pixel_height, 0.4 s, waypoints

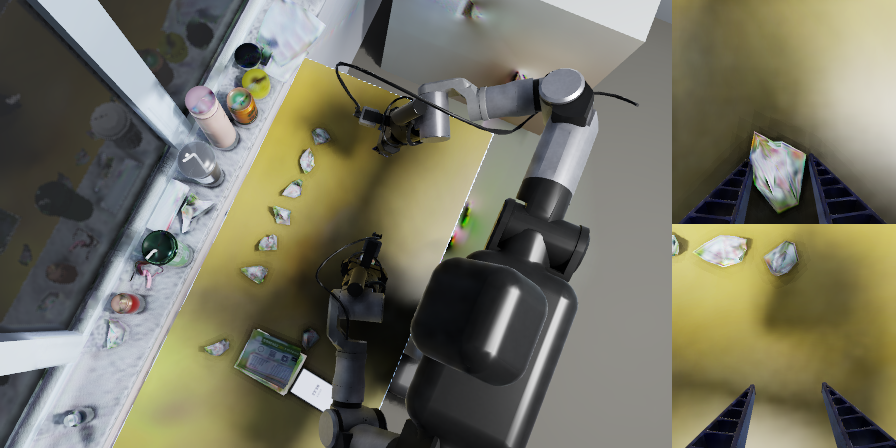R 111 1318 471, -42 90 12, 27 0 96, 57. L 88 1417 149, 17 86 48, 95 -1 -33, 47. Camera 1429, 0 98 18, 100 0 0

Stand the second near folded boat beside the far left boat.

R377138111500500500501 L368261013501500500493
